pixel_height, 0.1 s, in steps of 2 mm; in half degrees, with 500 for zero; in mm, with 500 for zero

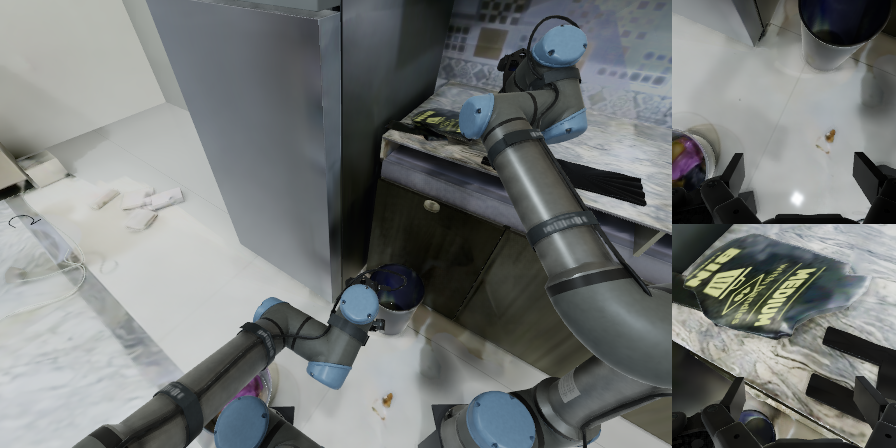R 431 399 780, 10 78 62, 99 -1 -15, 88. L 45 806 377, 2 95 30, 98 3 -19, 88. Camera 1410, -1 72 70, 100 2 0

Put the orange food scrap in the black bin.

R476114505508505500500 L369342272495504501500
